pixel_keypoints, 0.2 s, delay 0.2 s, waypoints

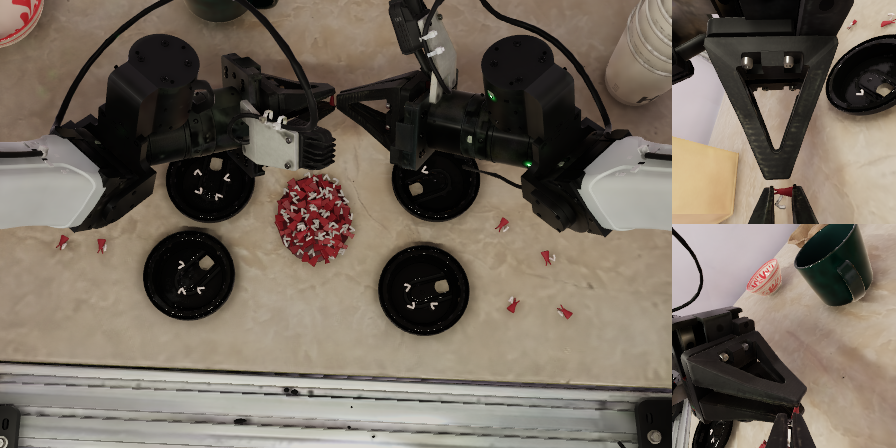R 15 -117 821, -89 -23 39, 45 -46 77, 5. L -15 -120 835, 88 -23 42, -1 86 51, 13. Camera 860, 1 -24 -97

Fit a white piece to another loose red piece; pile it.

R627351503505322505514310501 L369352504484337501485297504
